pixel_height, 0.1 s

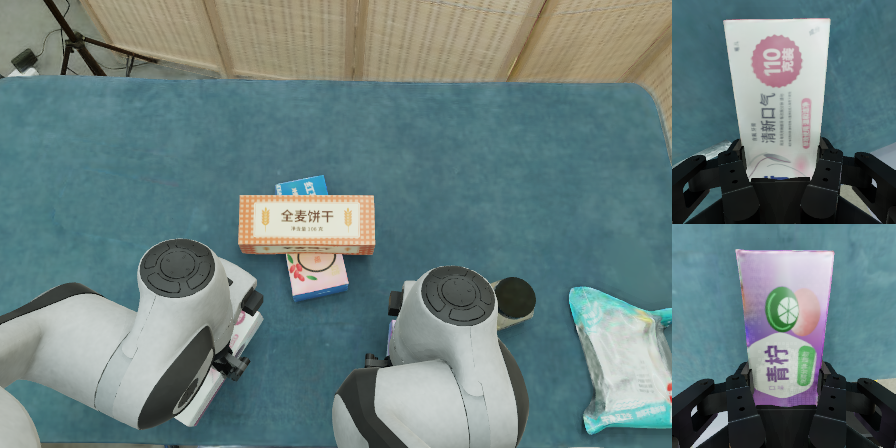R 112 775 40, -2 98 -20, 99 0 -12, 48. L -184 775 76, -11 98 -17, 86 2 -50, 52. Camera 852, 1 93 36, 100 -1 0

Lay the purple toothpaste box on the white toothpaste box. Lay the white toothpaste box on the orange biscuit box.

R408389084499500500460 L209366086498503499460
